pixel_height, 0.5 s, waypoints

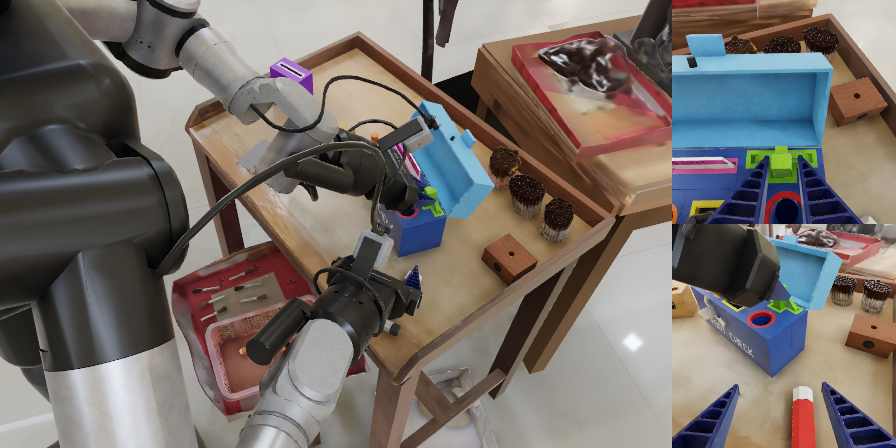R 85 753 519, 43 34 84, 89 1 -46, 71. L 151 744 649, 76 60 25, 31 -1 -95, 27. Camera 853, 0 79 62, 100 0 0

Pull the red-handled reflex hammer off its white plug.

R394265099510515524501 L418188130500500500501
